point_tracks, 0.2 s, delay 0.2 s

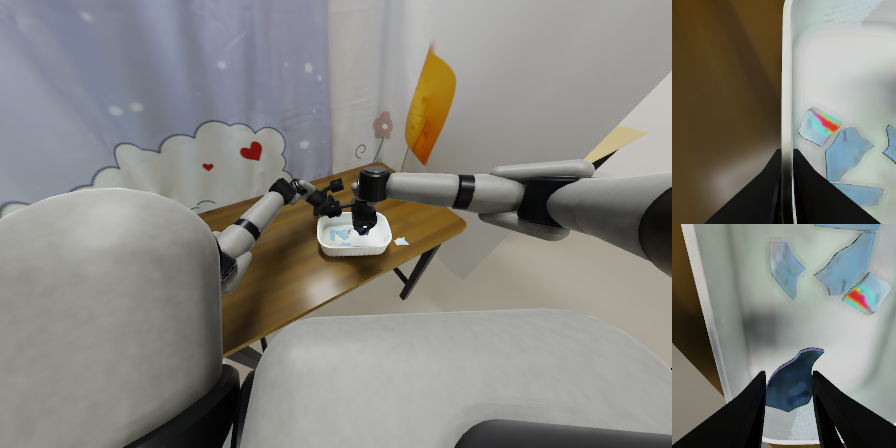R 83 17 613, 2 68 73, -2 -73 68, 30. L 6 -40 709, 71 46 52, 4 72 -69, 7. Base. Camera 549, -1 -69 -72
0: (364.8, 200.7, 0.526)
1: (362.2, 235.0, 0.596)
2: (360.5, 223.6, 0.630)
10: (312.9, 196.1, 0.646)
11: (337.8, 215.8, 0.699)
12: (337.5, 210.8, 0.718)
base: (0.000, 0.000, 0.000)

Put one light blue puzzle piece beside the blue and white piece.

0: (367.1, 200.5, 0.523)
1: (363.9, 234.6, 0.595)
2: (362.4, 224.6, 0.625)
10: (312.3, 195.6, 0.647)
11: (337.2, 215.1, 0.702)
12: (337.0, 210.9, 0.717)
